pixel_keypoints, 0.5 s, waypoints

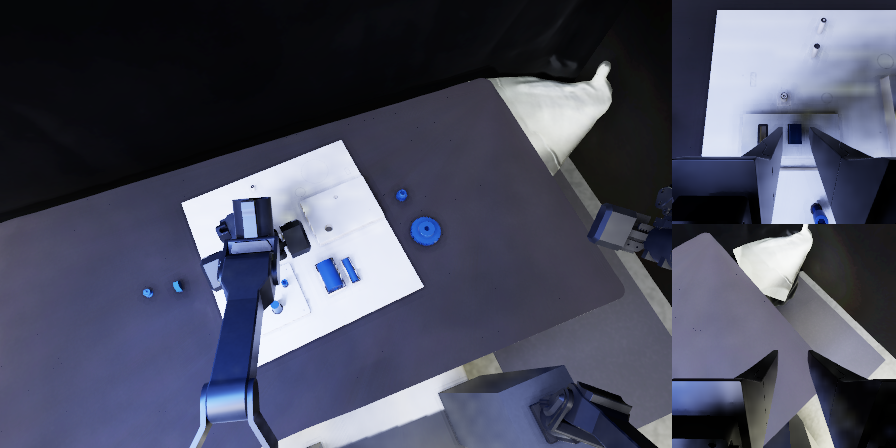R 487 14 656, 19 -19 96, 94 31 -13, 28. L -154 49 784, -21 -8 98, 91 -39 16, 24. Camera 799, 0 -39 -92

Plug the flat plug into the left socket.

R844541500781505501815521500 L402559496417536497392552496
